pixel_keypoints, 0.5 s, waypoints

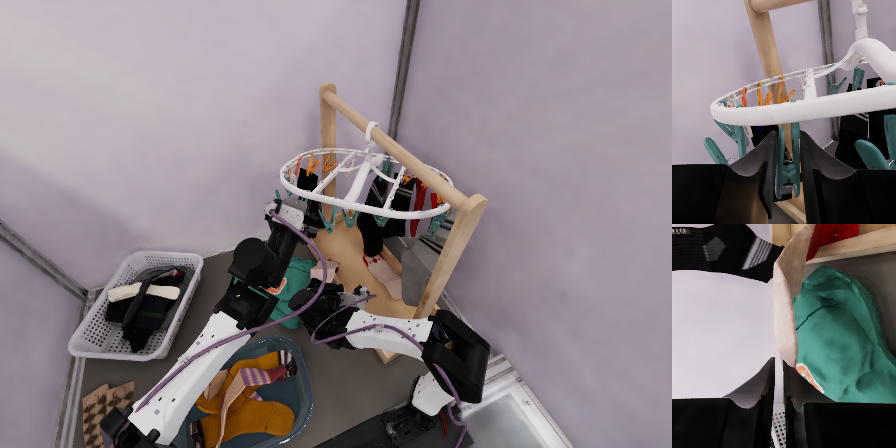R -57 169 857, 7 -43 90, 17 89 42, 4. L -73 -47 653, 32 -87 37, 94 33 -4, 17. Camera 916, 0 -68 -73

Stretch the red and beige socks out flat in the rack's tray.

R483639502483594505485599501 L446542500474472500461466500
